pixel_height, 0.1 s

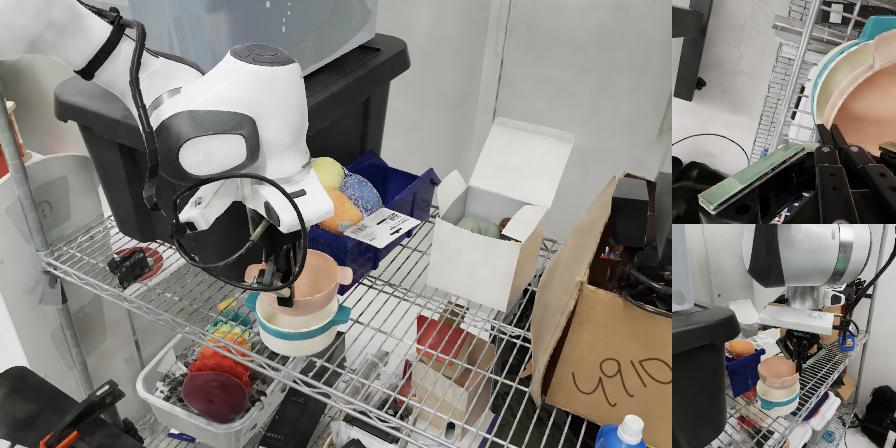R -68 549 648, 2 100 5, 25 -5 97, 3. Camera 672, 0 55 83, 100 0 0

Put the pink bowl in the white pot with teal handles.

R287310096504500500497
